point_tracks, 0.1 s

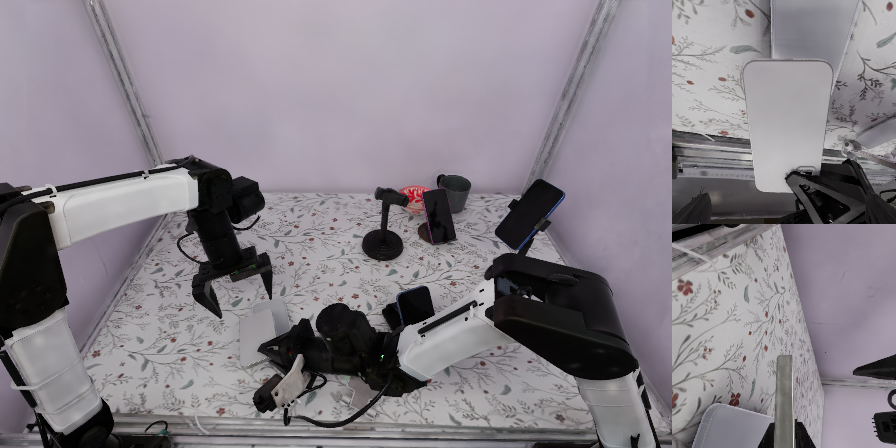R -125 227 625, -90 9 42, -26 -89 -38, 11. L -169 145 641, 23 89 38, 93 -31 18, 93. Camera 668, -2 -76 -64
0: (326.0, 354.9, 0.575)
1: (269.3, 356.5, 0.631)
2: (263.6, 343.6, 0.619)
10: (221.4, 245.7, 0.595)
11: (274.0, 291.6, 0.651)
12: (213.9, 313.2, 0.631)

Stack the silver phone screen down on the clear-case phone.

0: (326.1, 354.6, 0.573)
1: (268.1, 354.1, 0.627)
2: (264.4, 345.7, 0.619)
10: (222.9, 248.9, 0.597)
11: (275.3, 294.4, 0.654)
12: (215.2, 316.2, 0.633)
